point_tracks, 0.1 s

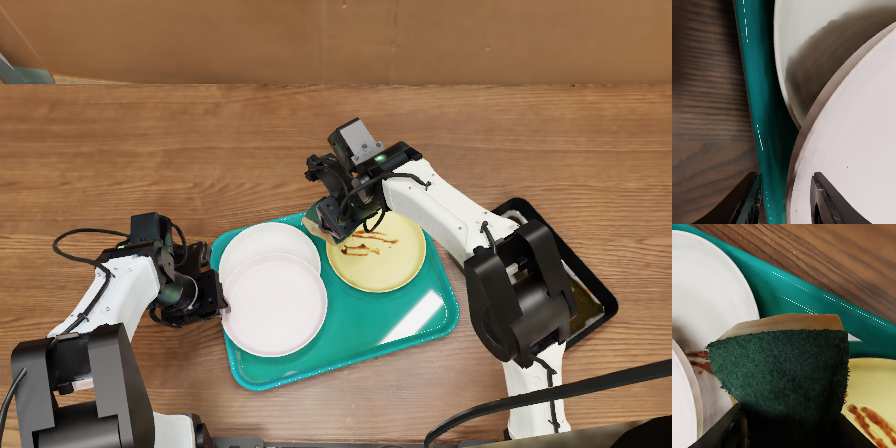R -7 -5 918, -39 30 87, 71 -51 49, 36. L -200 144 891, 33 35 88, 92 -33 -22, 26. Camera 915, -1 -44 -90
0: (361.8, 197.4, 0.814)
1: (320.4, 229.3, 0.904)
2: (343.3, 213.0, 0.932)
10: (175.6, 292.5, 0.786)
11: (229.8, 305.0, 0.886)
12: (206.4, 312.9, 0.896)

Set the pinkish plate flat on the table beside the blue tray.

0: (361.7, 197.2, 0.814)
1: (321.4, 228.4, 0.905)
2: (342.1, 213.6, 0.931)
10: (178.7, 295.9, 0.787)
11: (232.4, 309.1, 0.887)
12: (208.8, 316.8, 0.897)
